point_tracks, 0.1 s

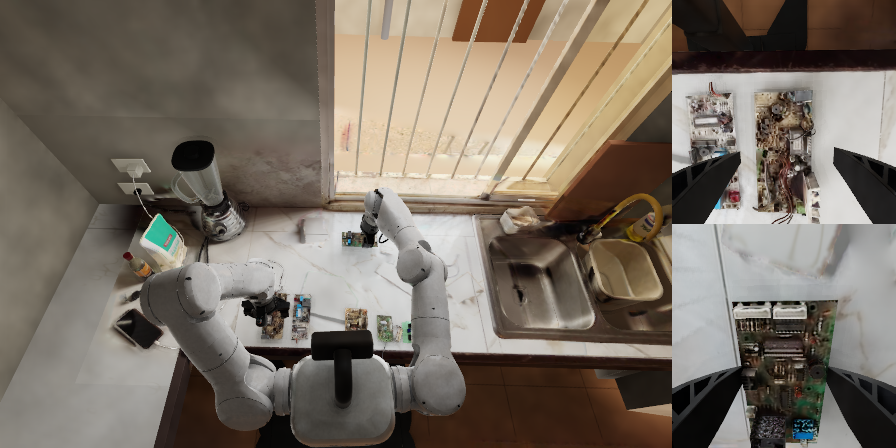R 104 57 1380, -17 52 84, -3 85 -53, 65. L -221 306 1161, -1 60 80, -100 -3 1, 89. Camera 1229, 1 -55 -83
0: (369.8, 222.6, 1.280)
1: (362.1, 229.3, 1.403)
2: (362.3, 248.0, 1.358)
10: (264.0, 300.6, 1.066)
11: (253.2, 315.5, 1.162)
12: (285.8, 316.5, 1.161)

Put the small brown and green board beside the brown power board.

0: (369.3, 220.1, 1.237)
1: (360.6, 230.9, 1.351)
2: (361.7, 243.2, 1.322)
10: (264.0, 300.6, 1.066)
11: (253.1, 315.5, 1.162)
12: (286.0, 316.5, 1.161)
